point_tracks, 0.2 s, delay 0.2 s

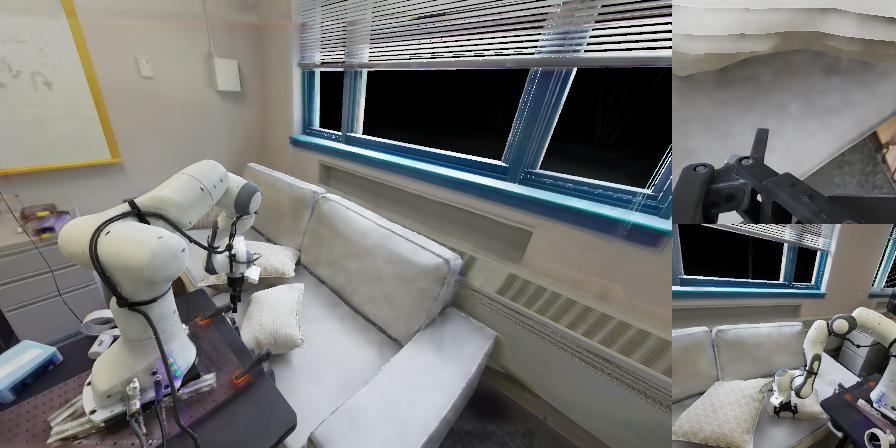R -461 387 1242, -5 97 23, 17 23 -96, 85. Camera 998, 4 -90 -44
0: (236.1, 283.4, 1.214)
1: (239.0, 301.4, 1.292)
2: (234.7, 313.4, 1.192)

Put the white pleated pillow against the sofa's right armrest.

0: (238.5, 287.8, 1.239)
1: (241.9, 305.1, 1.318)
2: (237.5, 317.3, 1.217)
